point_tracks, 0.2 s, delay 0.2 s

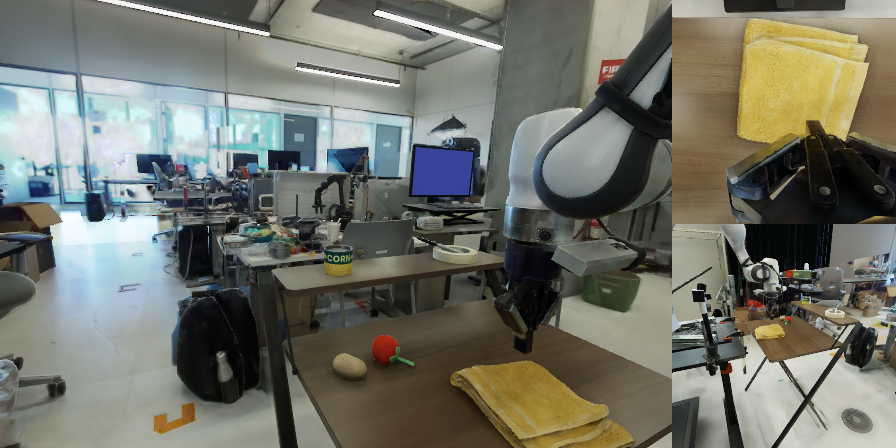R 293 187 512, -1 99 17, -90 6 -44, 2. Camera 367, 4 -98 -18
0: (531.8, 269.8, 0.492)
1: (527.6, 342.0, 0.517)
2: (518.5, 345.1, 0.508)

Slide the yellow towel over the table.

0: (557.9, 269.8, 0.469)
1: (550.8, 345.4, 0.494)
2: (541.9, 348.1, 0.486)
